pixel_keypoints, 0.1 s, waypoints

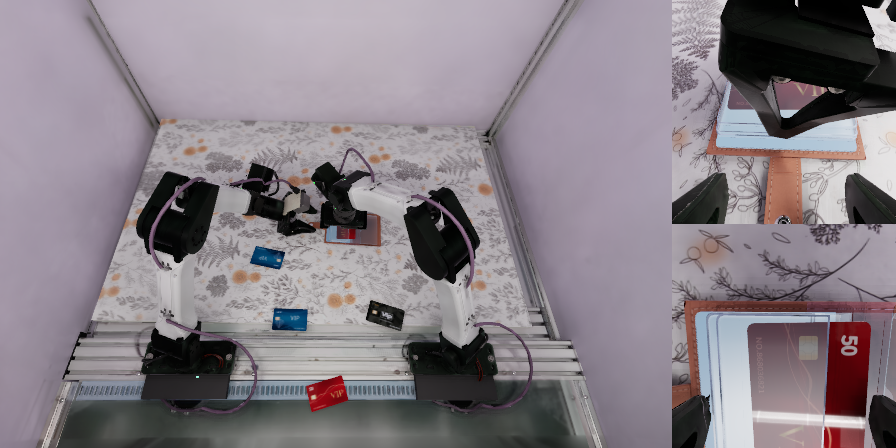R 21 -4 947, 0 27 96, 100 4 -1, 77. L -67 -11 937, 88 25 41, -1 86 -51, 58. Camera 850, 4 -49 -87

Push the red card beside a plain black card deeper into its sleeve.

R508480503492498502522500503 L436477500476514498477475502
